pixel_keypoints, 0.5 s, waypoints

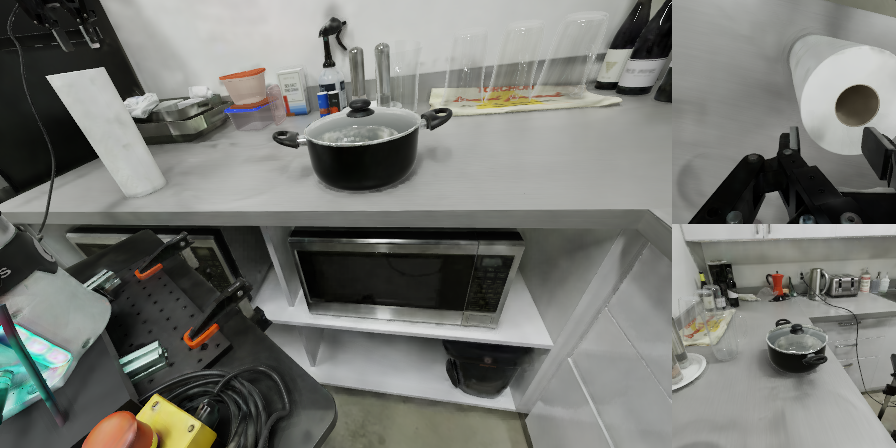R -523 -368 562, 11 78 61, -99 10 5, 52. Camera 284, -13 -81 -58

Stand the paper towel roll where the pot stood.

R198127486260232477227240483
